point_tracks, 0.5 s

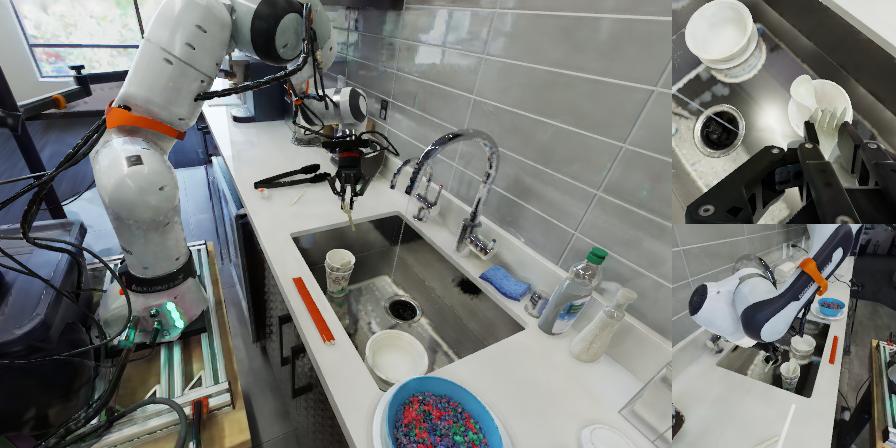R 34 -54 982, -6 99 -10, -96 -3 29, 22. Camera 774, 5 -83 -55
0: (349.8, 166.4, 0.994)
1: (354.4, 205.9, 0.976)
2: (340.7, 205.7, 0.989)

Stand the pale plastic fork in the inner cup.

0: (342.9, 179.2, 0.941)
1: (350.4, 219.5, 0.913)
2: (343.3, 219.9, 0.910)
